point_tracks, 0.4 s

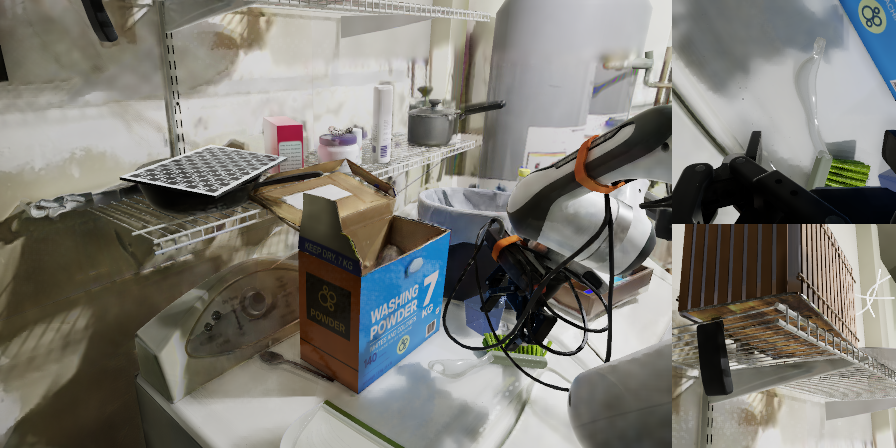R 287 191 835, -37 79 49, -21 -58 78, 87. Camera 585, 0 -94 -34
0: (534.1, 281.5, 0.776)
1: (510.7, 354.1, 0.793)
2: (481.9, 308.5, 0.877)

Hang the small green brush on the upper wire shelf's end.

0: (521.8, 293.5, 0.783)
1: (499.0, 365.0, 0.801)
2: (471.6, 318.5, 0.885)
